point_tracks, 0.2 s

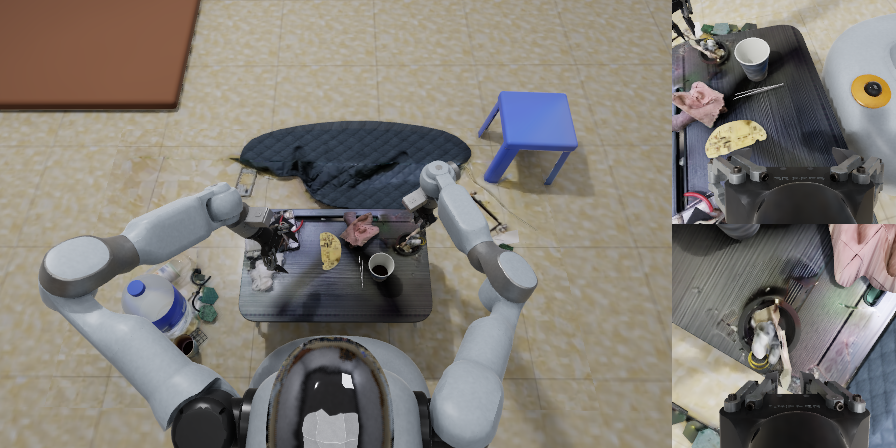R 277 6 1426, 1 44 90, -51 -77 39, 25. L -124 96 1223, 50 49 71, -25 87 -43, 96. Camera 1585, -1 -44 -90
0: (425.3, 208.9, 1.318)
1: (423.0, 231.1, 1.417)
2: (415.1, 220.8, 1.435)
10: (267.2, 238.0, 1.138)
11: (286.7, 276.3, 1.199)
12: (298.6, 239.7, 1.248)

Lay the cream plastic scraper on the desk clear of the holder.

0: (424.3, 210.2, 1.325)
1: (421.8, 232.1, 1.425)
2: (414.2, 222.0, 1.442)
10: (267.2, 238.0, 1.137)
11: (286.7, 276.5, 1.198)
12: (298.7, 239.5, 1.248)
